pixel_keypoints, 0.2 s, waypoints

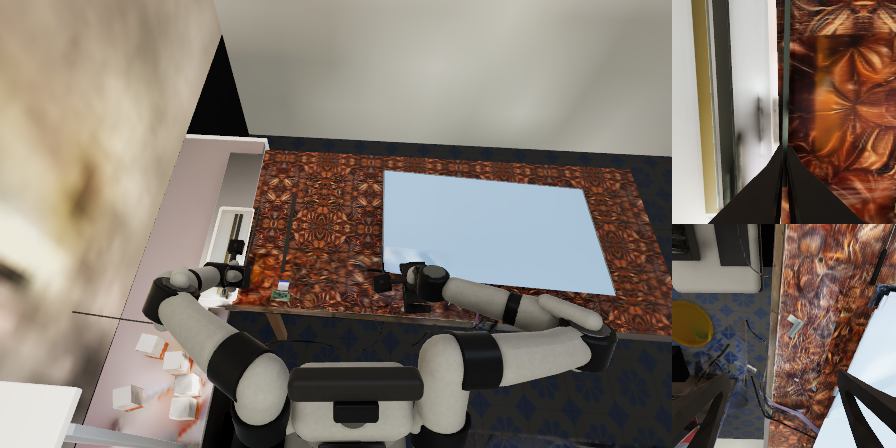R 204 194 1098, 0 51 86, -2 -86 51, 89. L -300 168 1278, 3 15 99, 100 7 -4, 3. Camera 1205, -1 -52 -86

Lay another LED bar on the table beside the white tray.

R582581500577634502572581498 L395577499408580499404579499
